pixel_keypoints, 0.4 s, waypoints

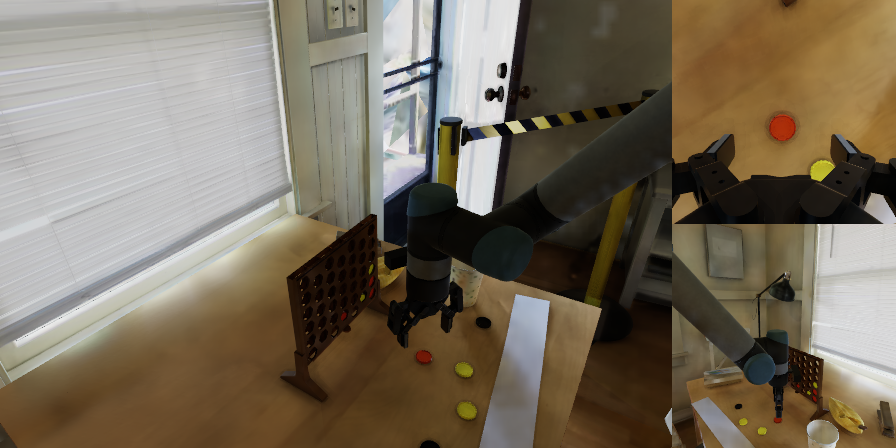R 169 211 799, 6 87 48, 93 -23 30, 85. Camera 633, -6 -88 -47

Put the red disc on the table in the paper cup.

R591594504565681505610657503
